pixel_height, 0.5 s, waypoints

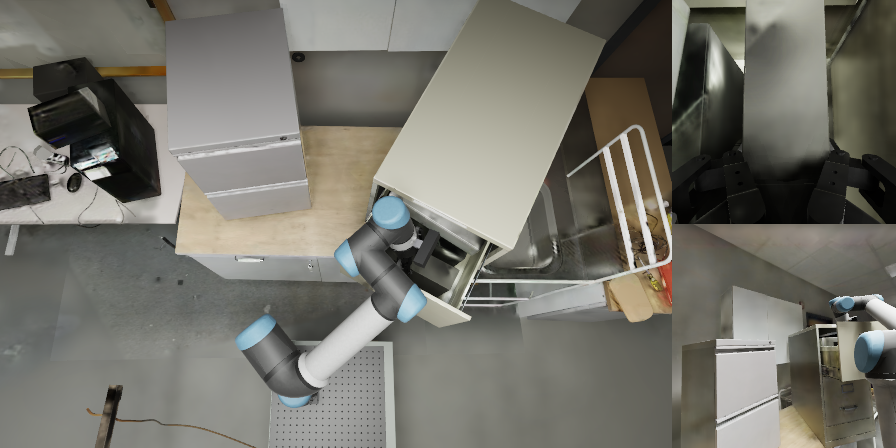R 213 1098 243, 33 93 -17, -49 1 -87, 52. Camera 1720, 0 95 30, 100 0 0

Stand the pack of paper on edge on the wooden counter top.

R417254662500499496461
